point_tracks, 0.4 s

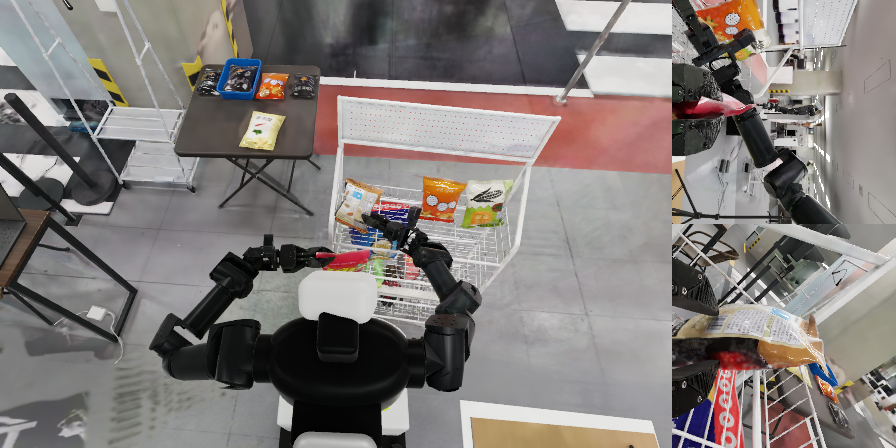R 124 -37 1547, -72 -46 52, 63 -12 77, 46. L -15 106 1248, 100 -5 2, 6 87 -49, 9. Camera 1409, -1 -52 -86
0: (390.1, 228.8, 1.485)
1: (361.9, 215.8, 1.522)
2: (371.2, 214.1, 1.573)
10: (294.7, 258.4, 1.246)
11: (331.6, 260.4, 1.241)
12: (331.2, 252.4, 1.255)

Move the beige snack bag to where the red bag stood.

0: (391.3, 232.7, 1.487)
1: (363.9, 219.3, 1.525)
2: (370.3, 217.8, 1.564)
10: (294.7, 258.4, 1.246)
11: (331.6, 259.8, 1.243)
12: (331.2, 253.2, 1.254)
